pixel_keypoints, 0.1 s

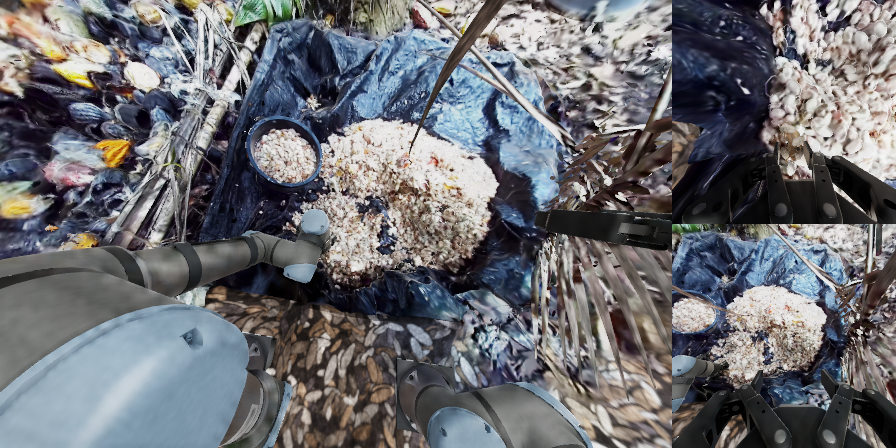R 333 -3 268, 11 -14 98, 99 12 -9, 88. L -52 122 795, 2 42 91, 73 -63 27, 40. Camera 803, -7 -37 -93

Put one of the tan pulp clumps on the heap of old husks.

R882526500691490501779504499 L485530500494535502481552498
